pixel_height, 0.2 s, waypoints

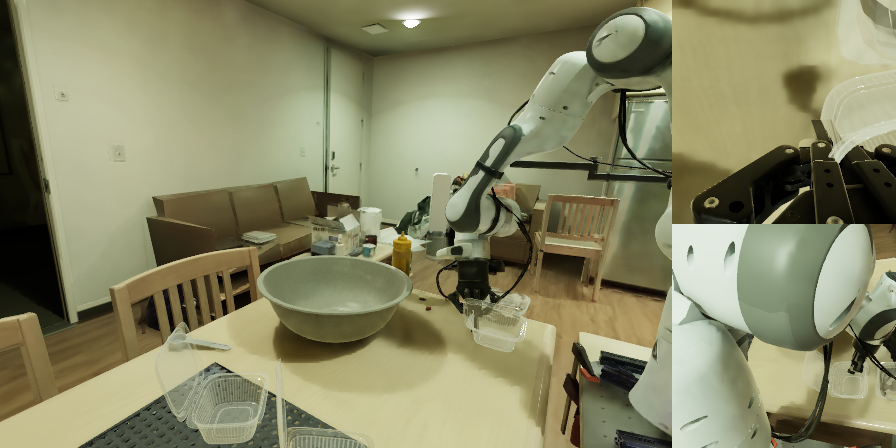R 357 441 771, -3 90 -44, 80 -24 -55, 3. Camera 463, 0 23 97, 100 -2 0

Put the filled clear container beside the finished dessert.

R474327025497499503497
